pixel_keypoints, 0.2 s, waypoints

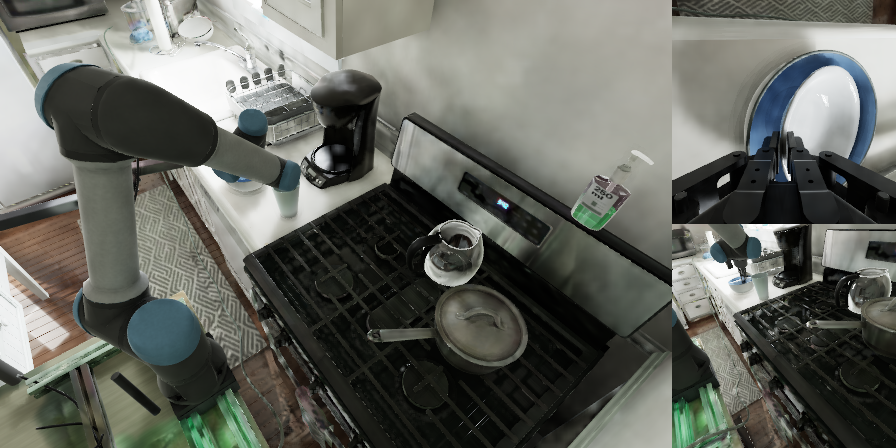R -279 -171 1240, -23 32 92, -46 -87 19, 6. Camera 886, 0 -67 -74

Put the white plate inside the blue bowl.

R416397504417427504415421503
